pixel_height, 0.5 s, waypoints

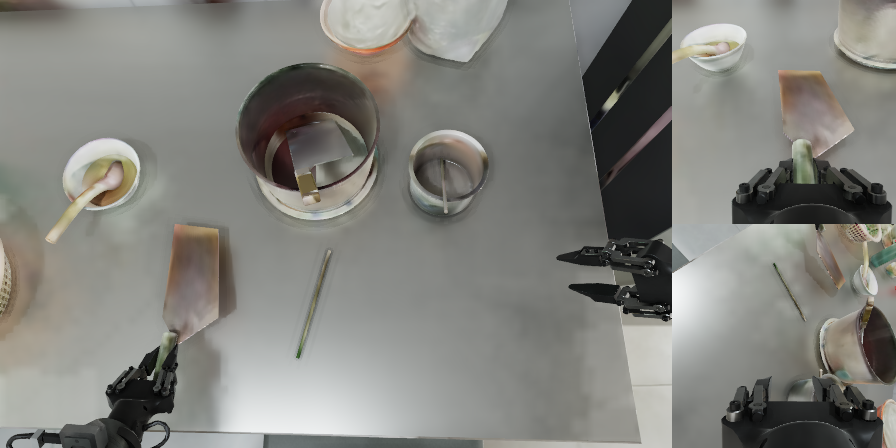R 252 646 150, -65 71 27, -44 -64 63, 49. L -322 792 72, 3 70 71, 100 0 -4, 23. Camera 878, -7 94 33, 100 7 0

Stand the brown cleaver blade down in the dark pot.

R572273232500500500501 L164342119498497498477
